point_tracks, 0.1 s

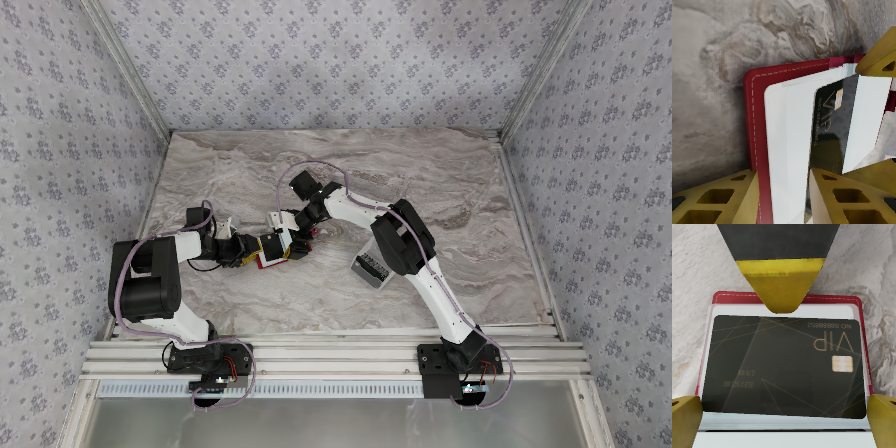R -152 51 1045, -68 57 46, -36 -81 47, 84. L -222 78 1034, 66 10 74, 65 -58 -50, 23. Camera 955, 0 -50 -87
0: (309.4, 217.5, 0.989)
1: (287.6, 257.9, 1.020)
2: (276.7, 227.3, 1.069)
10: (217.9, 249.8, 0.945)
11: (260.8, 247.8, 1.023)
12: (252.4, 256.1, 1.044)

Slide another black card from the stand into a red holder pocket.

0: (307.6, 217.3, 0.985)
1: (287.1, 257.6, 1.020)
2: (276.2, 227.8, 1.067)
10: (218.0, 251.3, 0.946)
11: (260.0, 250.5, 1.028)
12: (251.2, 258.9, 1.048)
